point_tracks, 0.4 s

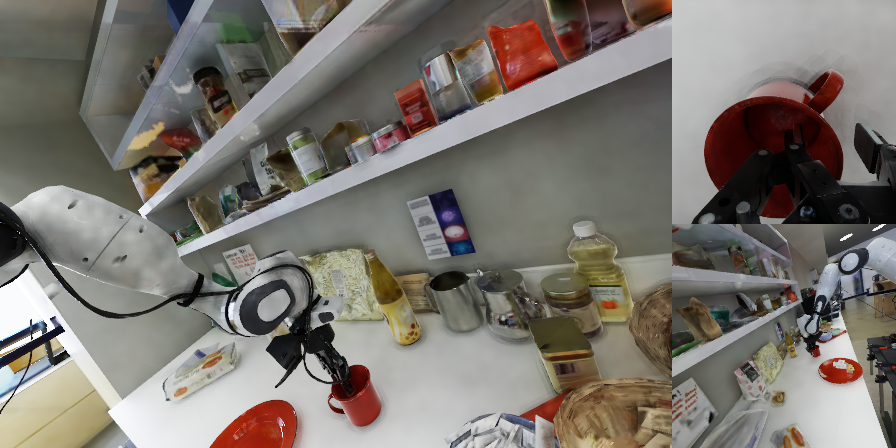R 20 368 625, 47 88 9, -46 16 87, 45. Camera 494, -43 -89 -17
0: (319.8, 340.9, 0.614)
1: (351.9, 390.5, 0.596)
2: (338.0, 380.4, 0.653)

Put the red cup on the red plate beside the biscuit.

0: (322.5, 343.5, 0.617)
1: (353.9, 392.1, 0.602)
2: (341.3, 382.7, 0.653)
